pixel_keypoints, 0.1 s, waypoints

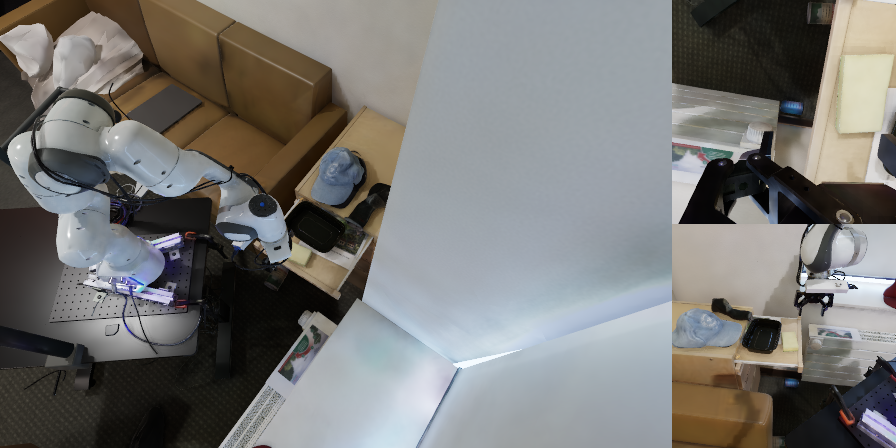R -183 113 1225, 1 47 88, 45 -79 42, 85. Camera 1258, 0 -45 -89

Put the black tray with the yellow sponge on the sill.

R445506566442545563455511558
